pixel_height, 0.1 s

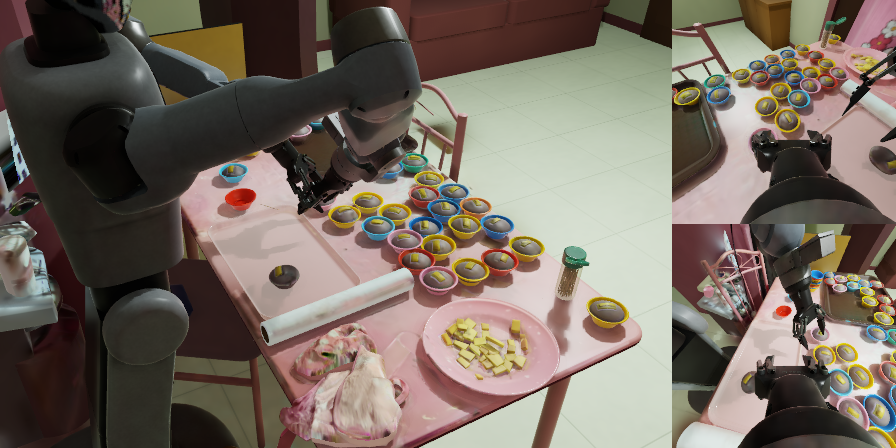R -46 742 1131, -39 80 46, 75 -1 66, 66. L -25 807 1256, 58 81 -6, -9 -1 -100, 87. Camera 869, 0 57 82, 100 -1 0

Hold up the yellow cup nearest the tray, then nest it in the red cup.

R313204129500500500501 L327200061501498501501
